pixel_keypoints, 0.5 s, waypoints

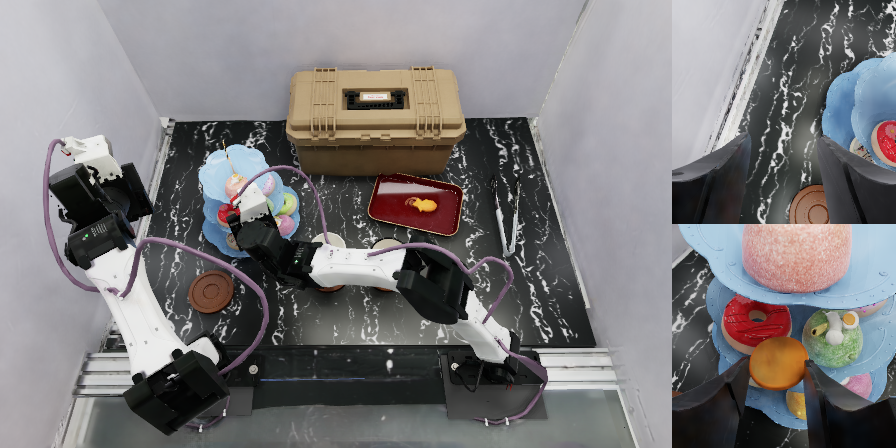R -199 -9 928, -49 -59 64, 86 -45 25, 39. L -409 -52 812, -26 -47 84, 95 -29 13, 49. Camera 947, -3 -51 -86

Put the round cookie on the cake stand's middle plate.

R433546531405506534425491530 L283504500314452500276469500
